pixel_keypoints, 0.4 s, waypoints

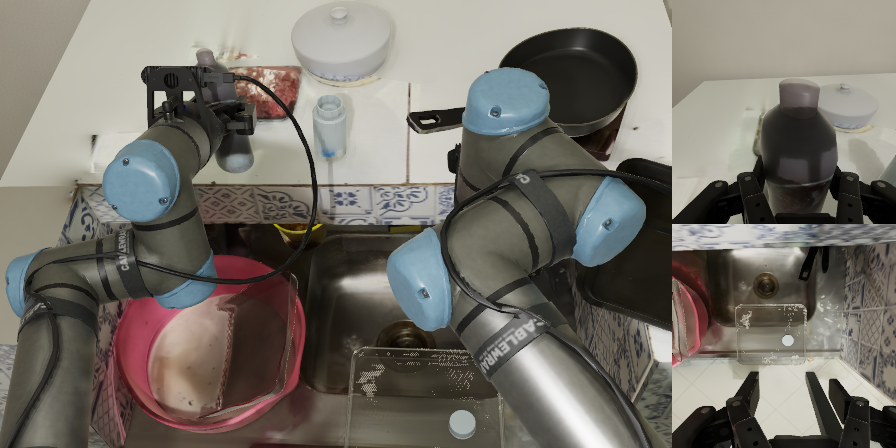R 179 76 901, 8 60 79, 99 2 -12, 73. L -164 -170 1013, 14 -44 89, 99 3 -13, 61. Camera 1169, -9 -62 -78

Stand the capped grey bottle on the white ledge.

R649505500606588500677591500 L359364502422323500349321503
